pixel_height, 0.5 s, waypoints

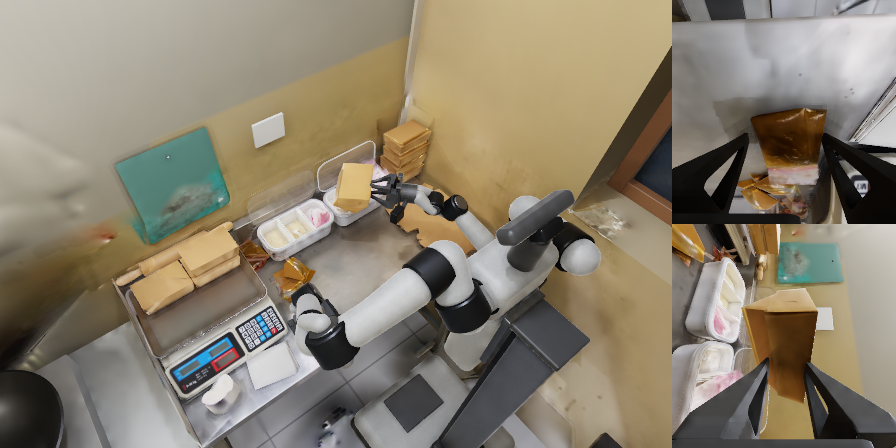R 108 995 932, -97 6 22, -6 -100 2, 39. L -60 1234 603, -7 99 12, -83 0 -56, 88. Camera 1251, 0 78 63, 100 -1 0

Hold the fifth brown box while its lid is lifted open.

R367207233505485499498 L315322054506501504501
